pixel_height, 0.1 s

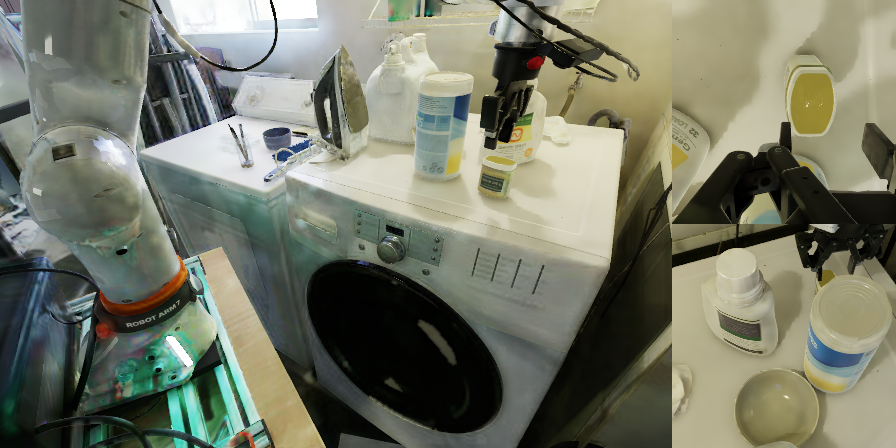R 294 248 608, -5 100 -1, -75 -5 -66, 56. Camera 361, -4 56 82, 100 8 0

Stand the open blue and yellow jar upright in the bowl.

R502145106502499495499
